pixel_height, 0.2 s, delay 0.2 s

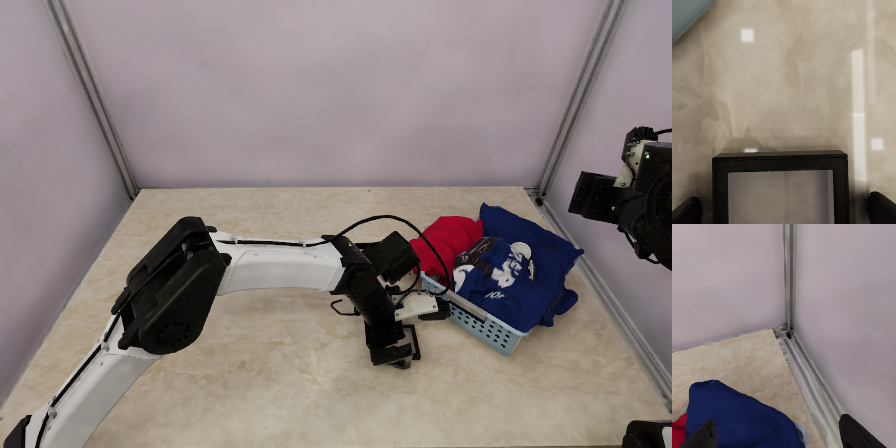R 453 384 547, 27 33 90, 96 3 -29, 73. L 117 633 422, 45 89 0, 2 -1 -100, 91. Camera 648, 0 64 77, 100 0 0

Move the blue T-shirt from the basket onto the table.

R595195255491486497499 L396325060499498502501
